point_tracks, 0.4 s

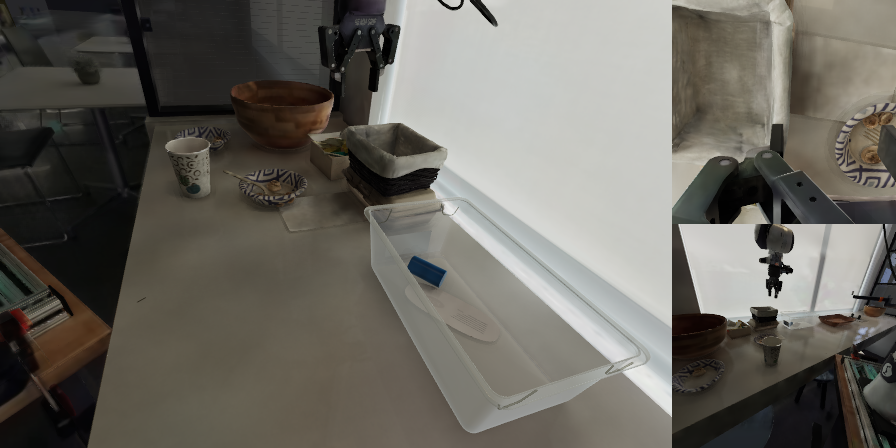R 37 -239 582, -3 80 59, -88 26 -39, 64. Camera 396, 8 -82 -57
0: (362.1, 7.9, 0.510)
1: (376.8, 86.7, 0.598)
2: (336.1, 91.4, 0.565)

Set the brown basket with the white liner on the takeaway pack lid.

0: (361.9, 8.2, 0.509)
1: (377.4, 86.8, 0.597)
2: (336.7, 92.1, 0.565)
